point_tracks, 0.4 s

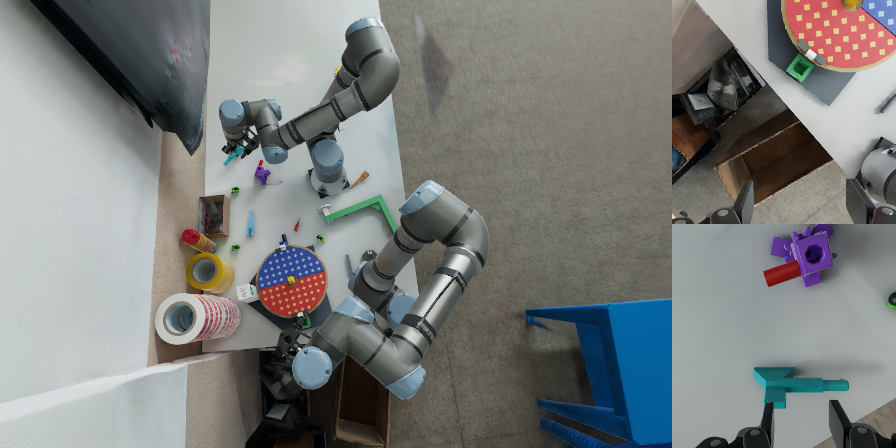R -387 -305 1412, -20 14 97, -56 80 -23, 42. L -47 354 979, 0 26 97, 58 -79 21, 66. Camera 1429, 0 -26 -96
0: (235.3, 134.6, 1.296)
1: (242.3, 140.5, 1.419)
2: (232.5, 152.2, 1.405)
10: (316.4, 358.3, 0.864)
11: (328.0, 340.2, 0.989)
12: (309.4, 367.5, 0.970)

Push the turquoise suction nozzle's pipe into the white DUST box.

0: (234.6, 131.8, 1.308)
1: (241.6, 137.5, 1.431)
2: (231.7, 149.0, 1.417)
10: (316.4, 358.3, 0.864)
11: (328.0, 340.2, 0.989)
12: (309.3, 367.5, 0.971)
